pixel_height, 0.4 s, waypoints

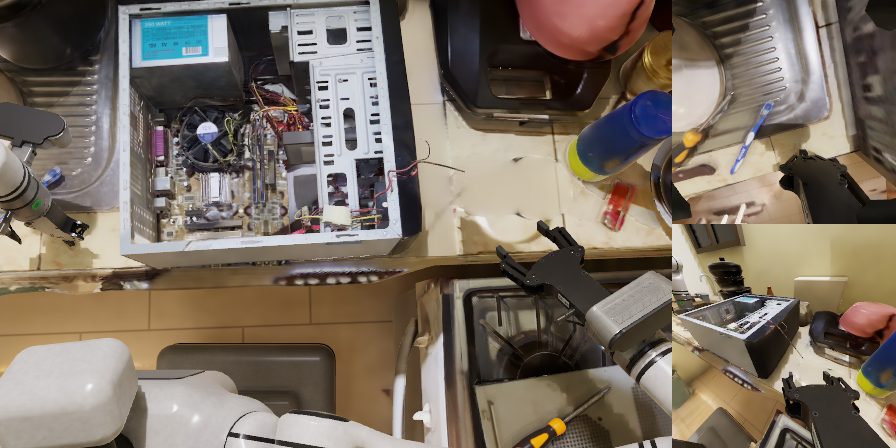R 257 777 113, -44 57 69, 86 3 52, 62. L -403 903 137, -4 98 -19, 97 0 -24, 1. Camera 928, 1 98 18, 100 -1 0

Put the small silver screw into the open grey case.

L061233060501500500499
